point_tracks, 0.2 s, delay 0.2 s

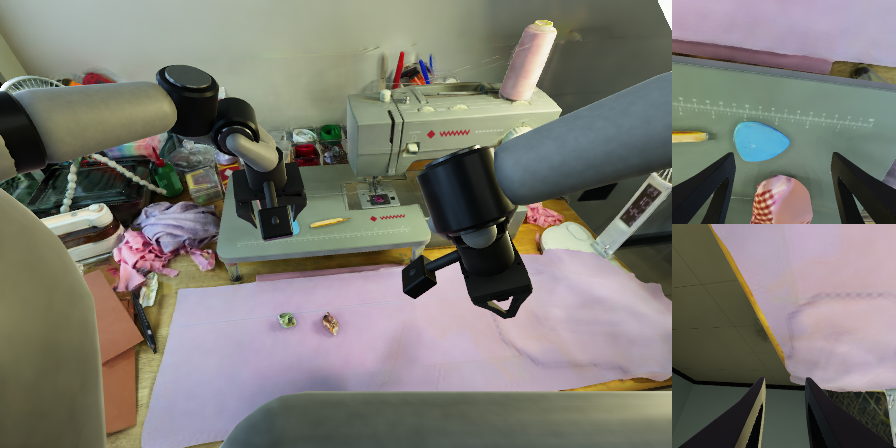R 226 107 446, 47 73 50, 11 -61 78, 25. L -106 -10 572, -3 63 78, -97 18 -18, 61. Base. Camera 545, 0 -70 -72
0: (481.7, 241.0, 0.386)
1: (509.3, 317.5, 0.428)
2: (499.6, 290.5, 0.464)
10: (264.8, 164.7, 0.479)
11: (250.4, 222.3, 0.565)
12: (297.6, 214.1, 0.580)
base: (0.000, 0.000, 0.000)

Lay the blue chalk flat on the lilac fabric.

0: (481.6, 240.8, 0.386)
1: (509.2, 317.7, 0.428)
2: (499.3, 290.1, 0.464)
10: (268.4, 161.4, 0.485)
11: (253.3, 219.0, 0.571)
12: (300.4, 210.8, 0.586)
